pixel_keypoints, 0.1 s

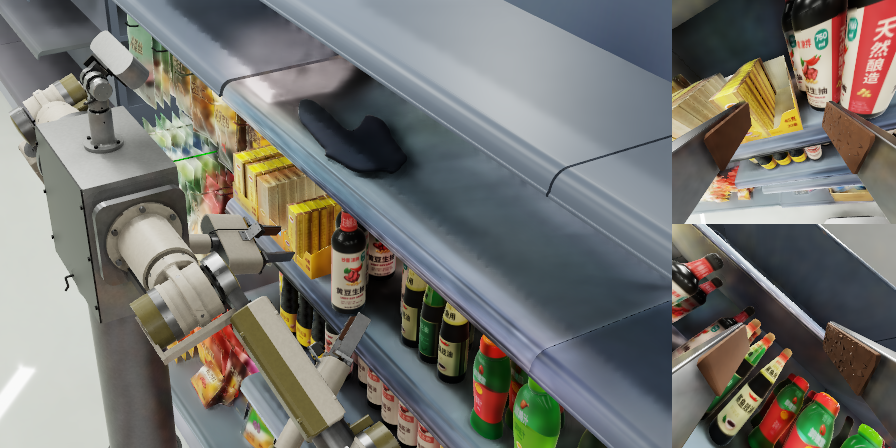R 39 183 1902, 50 -84 24, 18 -17 -97, 69. L -121 43 2260, 80 1 60, 41 72 -55, 68. Camera 1343, 0 -85 -53

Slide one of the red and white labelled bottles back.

R485730504515649502526647505 L398530499453549498440508497
